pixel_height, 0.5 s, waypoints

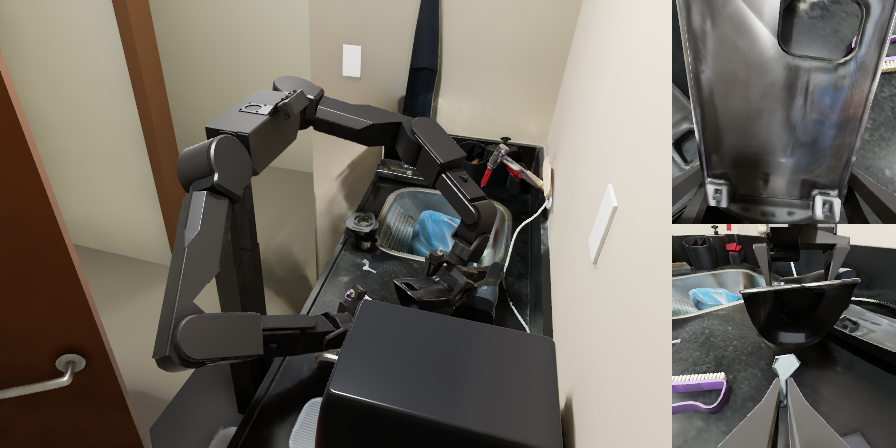R 104 865 872, 80 23 55, 57 0 -82, 6. L 266 860 957, -43 86 -27, -54 -1 84, 92. Base. Camera 959, 0 56 83, 100 0 0

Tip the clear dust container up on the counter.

R384316091501505499494 L443290101500499498490 B500500500
